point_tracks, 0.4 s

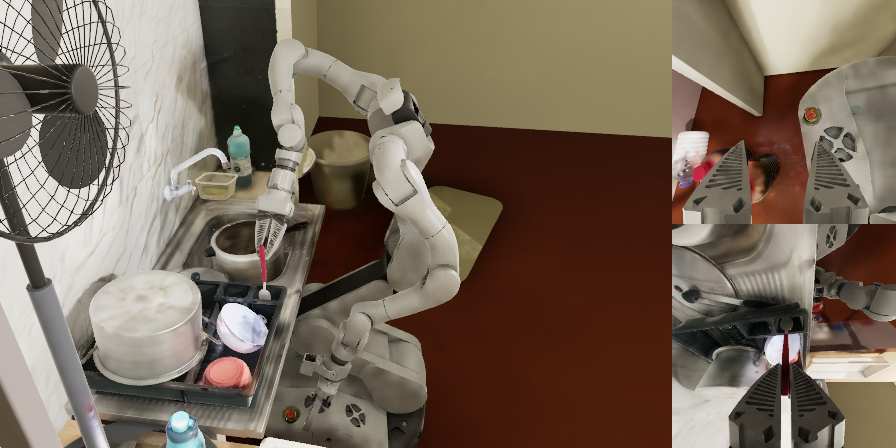R -199 82 1626, -23 96 -16, 96 19 -23, 13. L -81 594 1858, -37 82 44, 16 -41 90, 119. Base. Camera 1206, 0 -83 -56
0: (274.5, 212.2, 1.645)
1: (258.2, 252.8, 1.630)
2: (269.4, 255.2, 1.622)
10: (324.2, 386.7, 1.805)
11: (314.7, 398.3, 1.920)
12: (305.7, 429.1, 1.796)
base: (0.000, 0.000, 0.000)

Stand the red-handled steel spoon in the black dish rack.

0: (275.6, 218.2, 1.655)
1: (261.8, 259.1, 1.637)
2: (268.5, 260.5, 1.633)
10: (324.2, 386.8, 1.804)
11: (314.6, 398.3, 1.920)
12: (305.7, 429.2, 1.795)
